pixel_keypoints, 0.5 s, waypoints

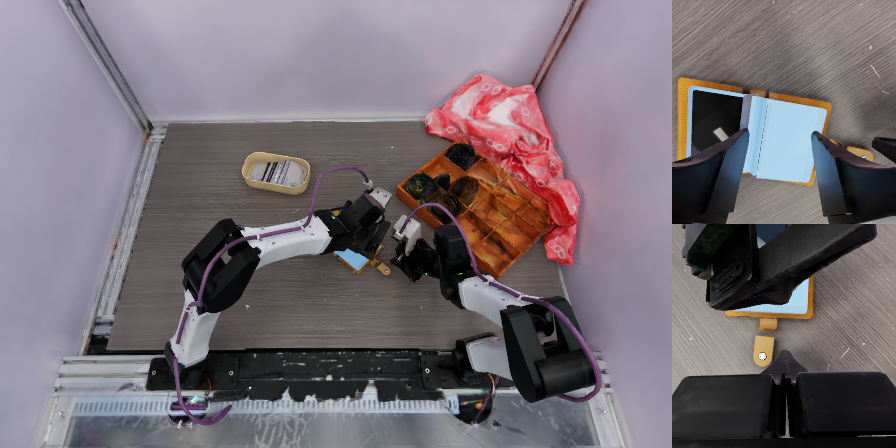R 144 89 1012, -67 -19 71, 61 -69 39, 0. L 62 41 1046, 33 -6 94, 84 48 -26, 66. Camera 966, -2 -49 -87

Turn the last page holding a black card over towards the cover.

L507536502539546496510515503
